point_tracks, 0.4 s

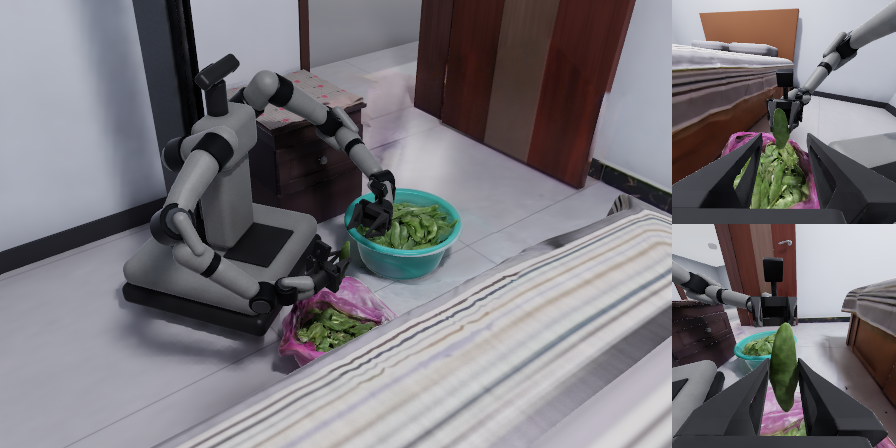R 19 88 1642, 65 -49 58, 76 44 -48, 33. L 62 17 1675, -57 50 -66, -82 -39 42, 54. Camera 1346, 0 -83 -56
0: (313.0, 282.2, 1.572)
1: (335.6, 252.8, 1.654)
2: (351.1, 262.1, 1.629)
10: (381.9, 208.7, 1.754)
11: (347.5, 224.8, 1.691)
12: (370.4, 235.6, 1.660)

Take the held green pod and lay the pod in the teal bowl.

0: (313.3, 281.9, 1.573)
1: (335.9, 252.4, 1.655)
2: (350.7, 261.0, 1.631)
10: (380.4, 212.6, 1.748)
11: (346.1, 228.5, 1.682)
12: (369.0, 239.3, 1.652)
